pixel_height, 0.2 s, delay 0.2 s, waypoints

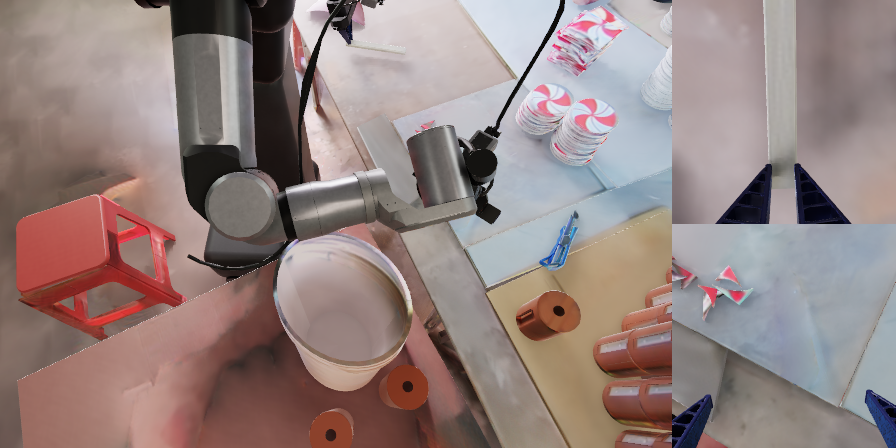R 214 685 380, 36 82 45, 77 0 -64, 103. L 1 813 989, 26 96 -7, -26 1 -96, 17. Camera 850, -5 91 42, 100 5 0

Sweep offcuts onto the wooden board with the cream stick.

R460193165500500500500 L350034058499500500483
